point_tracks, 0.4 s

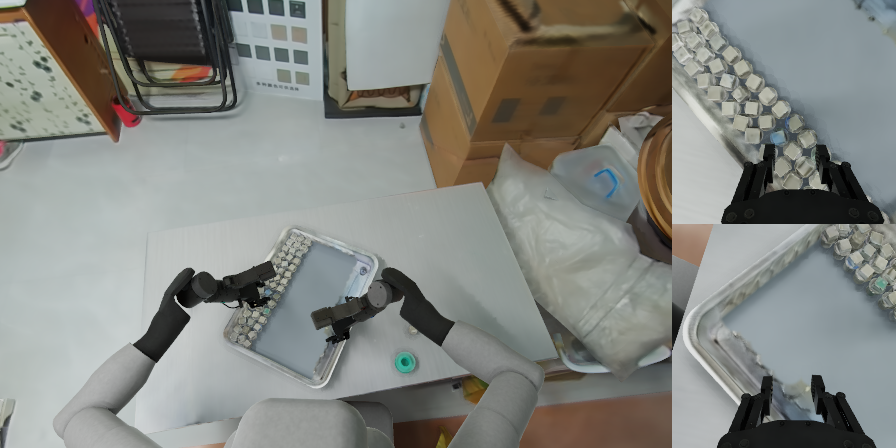R -25 299 1113, -57 53 63, -37 -85 37, 37. L -210 198 1164, 45 17 88, 37 86 -35, 38. Camera 1221, 0 -50 -87
0: (352.7, 315.0, 1.037)
1: (330.7, 341.4, 1.102)
2: (323.3, 322.0, 1.123)
10: (236.4, 291.4, 1.059)
11: (266.9, 301.4, 1.154)
12: (260.7, 283.1, 1.175)

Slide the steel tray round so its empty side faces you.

0: (363.5, 296.3, 1.058)
1: (346.4, 325.3, 1.126)
2: (334.2, 308.4, 1.140)
10: (235.2, 311.1, 1.032)
11: (260.2, 324.9, 1.129)
12: (259.4, 304.2, 1.148)
